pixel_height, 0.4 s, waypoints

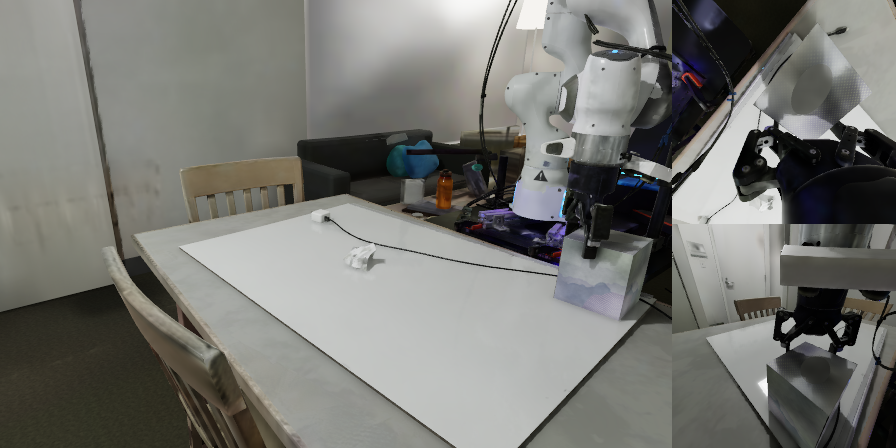R 457 310 759, 0 100 0, -15 0 -99, 87. Camera 421, 0 32 95, 100 0 0

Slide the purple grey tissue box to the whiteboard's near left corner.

R567246116500500500501
